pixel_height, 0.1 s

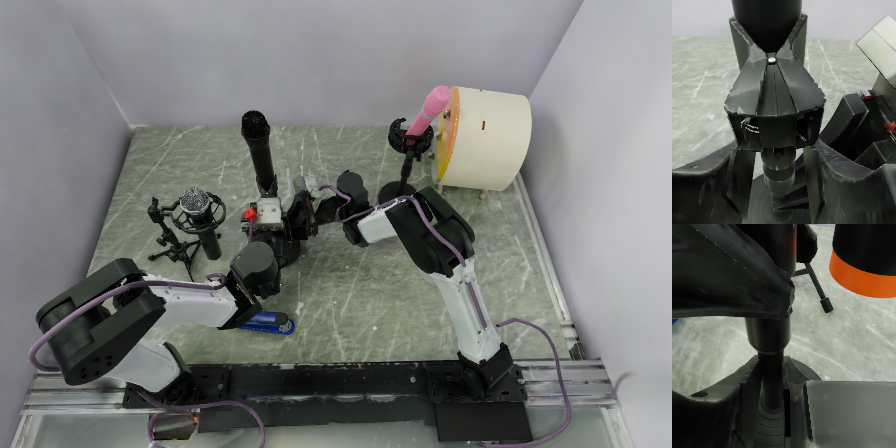R -119 772 448, -96 0 -28, -28 -1 96, 16. L -122 691 451, -4 -1 100, 100 -1 4, 35. Camera 855, 2 85 52, 100 -2 0

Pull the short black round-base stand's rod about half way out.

R277232081500500500484 L272211164500500500499
